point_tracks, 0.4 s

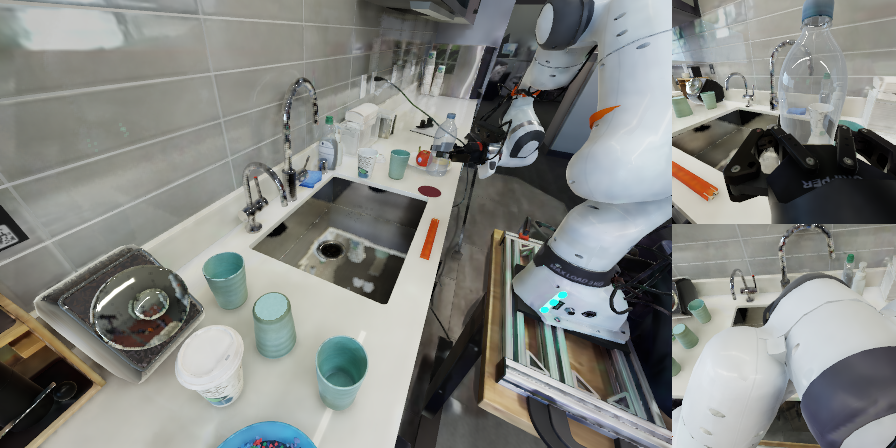R 357 -262 937, -100 -5 -3, 0 -58 82, 66. Camera 681, 5 -80 -60
0: (468.3, 152.7, 0.940)
1: (439.1, 155.2, 0.902)
2: (431.8, 147.0, 0.972)

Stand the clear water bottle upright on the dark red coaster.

0: (461.9, 170.3, 0.992)
1: (433.3, 171.3, 0.965)
2: (429.2, 165.7, 1.004)
